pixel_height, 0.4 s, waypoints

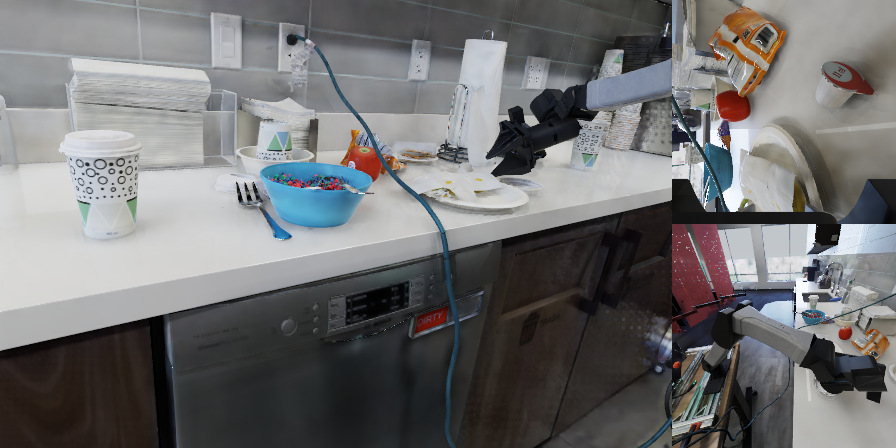R 356 179 923, -89 45 2, 44 87 20, 43. Camera 234, 3 35 94, 100 -8 0

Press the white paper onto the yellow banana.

R488167054499499498501
